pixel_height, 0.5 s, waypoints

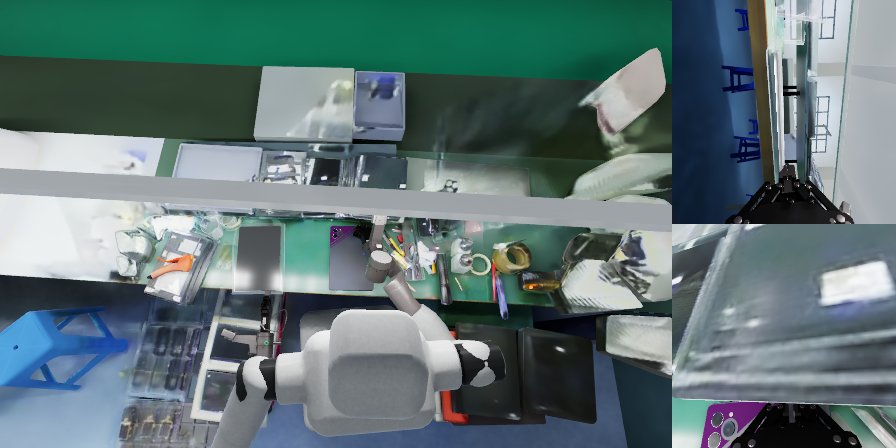R 80 1231 419, -15 64 75, 96 28 -5, 5. L -261 1245 175, 0 0 100, 0 -100 0, 0. Camera 1258, -1 95 33, 100 2 0

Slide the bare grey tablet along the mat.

R362225027500500500499 L273299014500505500534
